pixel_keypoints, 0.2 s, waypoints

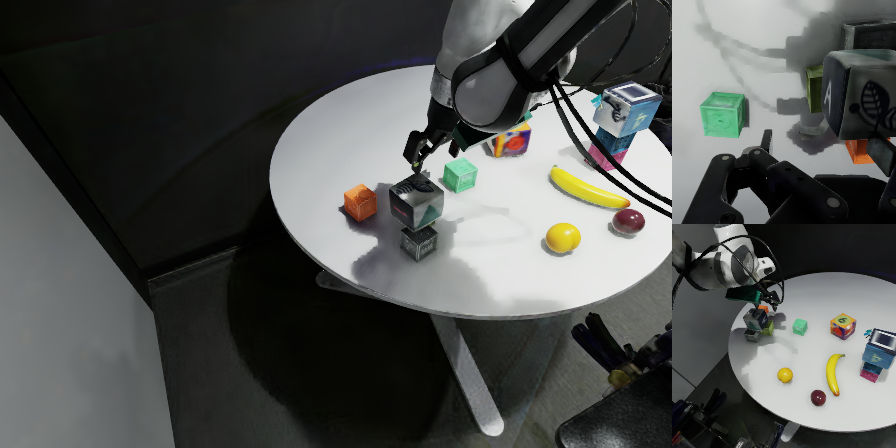R 194 -120 798, -1 56 83, -87 40 -28, 88. Camera 657, -9 -69 -72

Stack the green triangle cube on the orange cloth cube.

R605347458613403467565436462
